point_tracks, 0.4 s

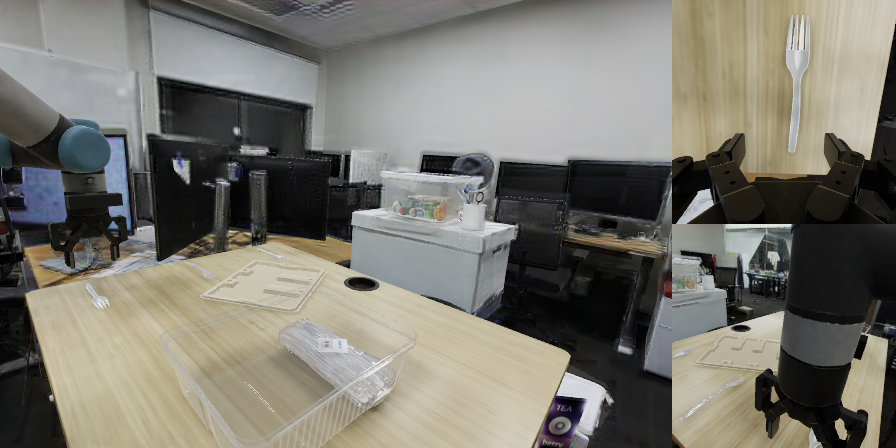R -548 80 743, -5 98 21, -65 13 -75, 70. Camera 340, 5 -97 -22
0: (87.8, 207.0, 0.718)
1: (116.6, 255.3, 0.777)
2: (68.6, 263.7, 0.710)

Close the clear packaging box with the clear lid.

0: (92.0, 201.2, 0.716)
1: (120.6, 249.6, 0.778)
2: (73.5, 258.2, 0.708)
